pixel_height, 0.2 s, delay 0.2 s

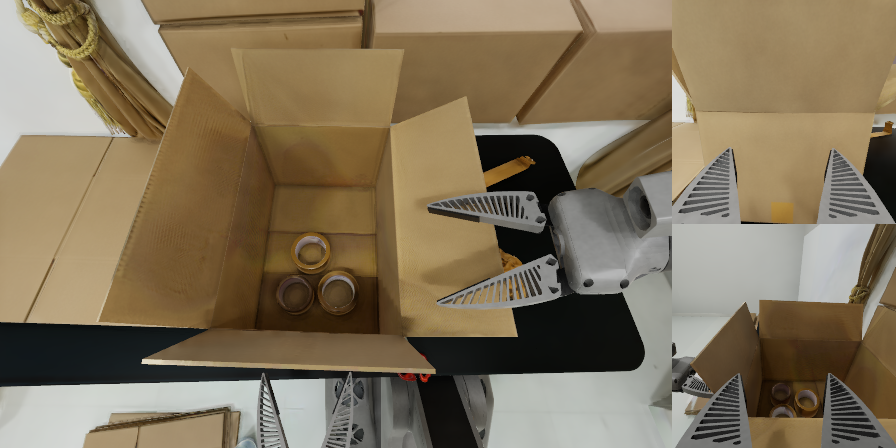R 126 318 104, -90 44 4, 3 -4 100, 106. L -47 496 -46, -1 15 99, 100 0 1, 120. Camera 698, 0 91 40, 100 0 0

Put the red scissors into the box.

R500276391498515508499 L307379202500500500499
